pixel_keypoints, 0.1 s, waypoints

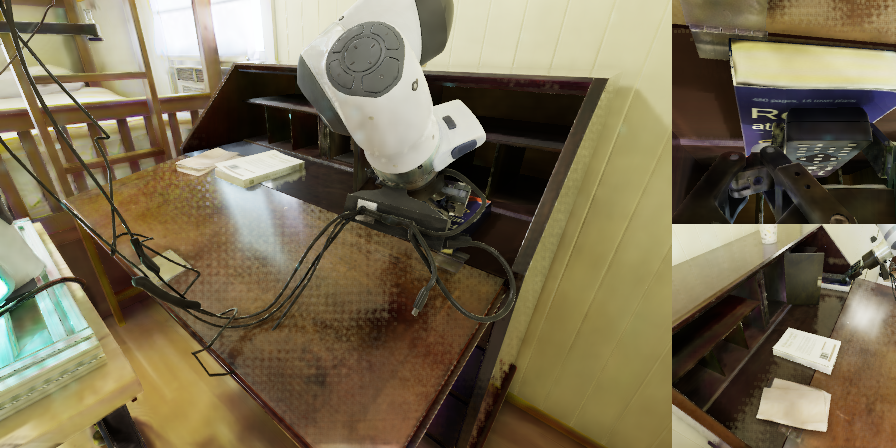R 162 -27 568, 41 33 85, -83 -26 50, 56. Camera 284, 0 -88 -47

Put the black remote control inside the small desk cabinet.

R577383415603446448582439415
